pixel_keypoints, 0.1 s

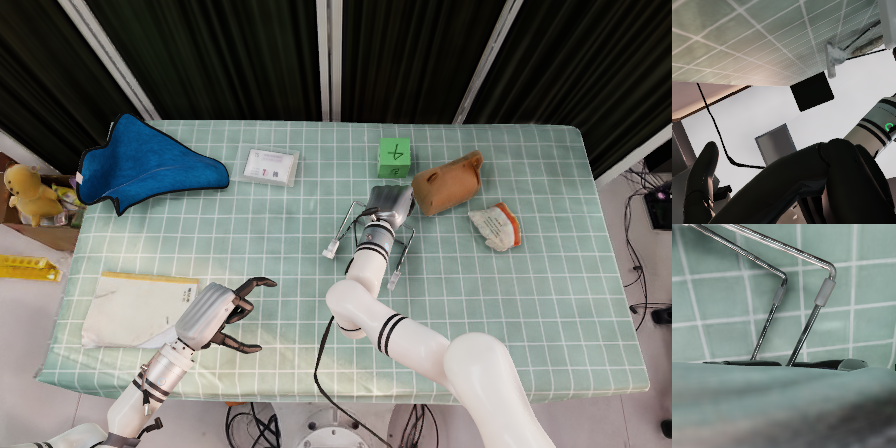R 109 -12 875, 0 29 96, 8 -95 29, 0, tips -12 102 108, -29 107 133, -35 81 90, -47 85 70, -64 83 60. L -128 164 718, 95 23 19, 24 -97 -2, 104, tips 42 64 139, 53 159 136, 46 80 79, 61 79 68, 78 78 56. Camera 847, 1 -38 -93

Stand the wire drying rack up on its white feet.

R558462497550497497550484497i500500500 L360619500437589500420686500
